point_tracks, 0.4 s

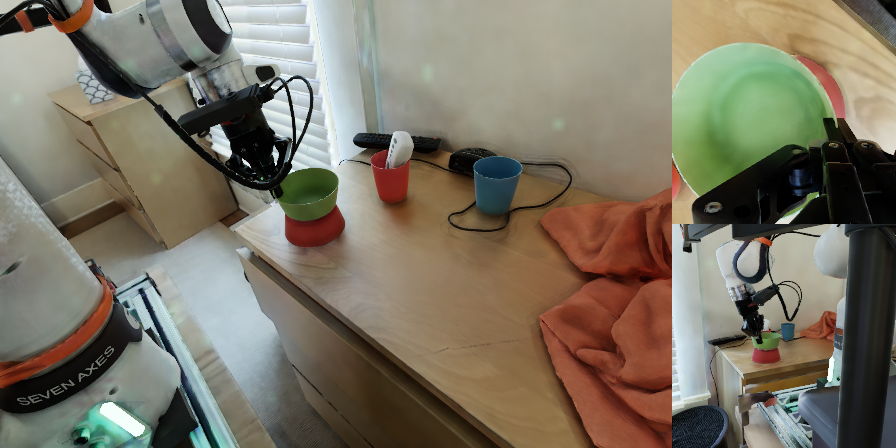R -108 -61 679, 36 85 37, -91 24 33, 3. Camera 442, -16 -78 -61
0: (246.0, 127.7, 0.634)
1: (281.7, 188.8, 0.675)
2: (270.7, 192.3, 0.683)

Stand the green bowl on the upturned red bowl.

0: (244.7, 127.5, 0.633)
1: (279.9, 188.8, 0.675)
2: (270.4, 191.9, 0.681)
